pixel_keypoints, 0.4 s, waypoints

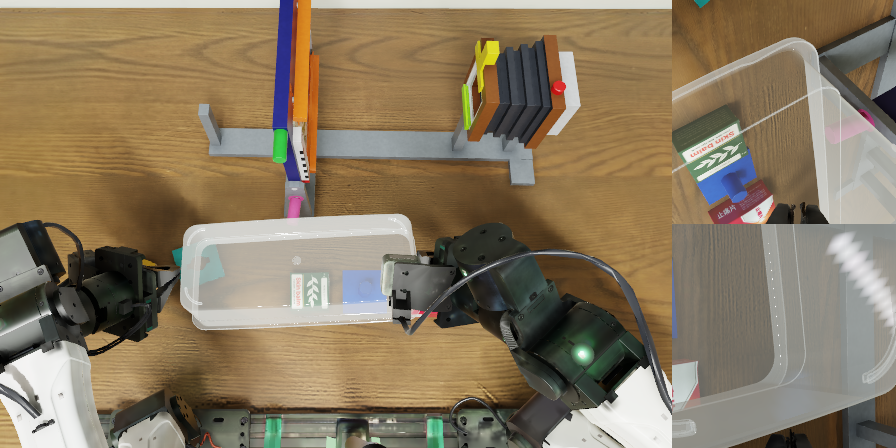R 113 41 700, -39 -30 87, 6 -95 -30, 0. L -211 62 720, 42 -20 88, 6 -97 -25, 0. Camera 890, 1 -33 -94

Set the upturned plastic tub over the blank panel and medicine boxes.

R687616520613582511613559512 L315619502387561495388583495
